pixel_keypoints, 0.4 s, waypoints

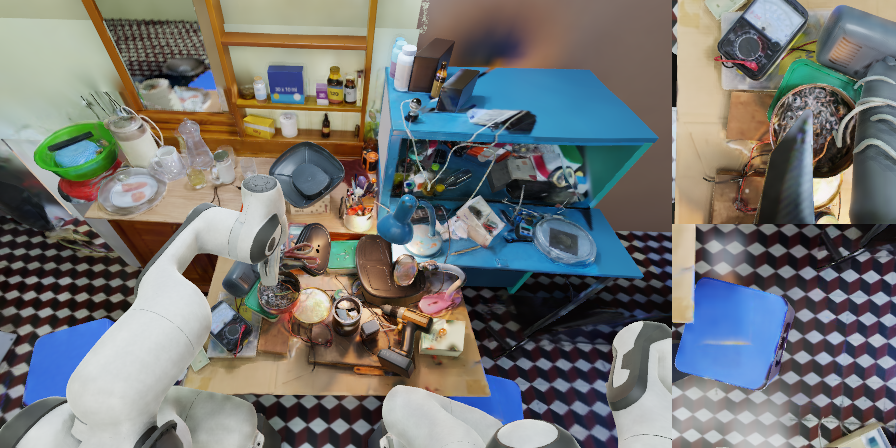R 678 383 738, -2 64 77, 100 -2 4, 23. L -163 97 880, -4 64 77, -3 -77 64, 27. Camera 1149, 2 -63 -78

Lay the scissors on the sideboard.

R844733500790755500811754500 L387465573397497566402511579
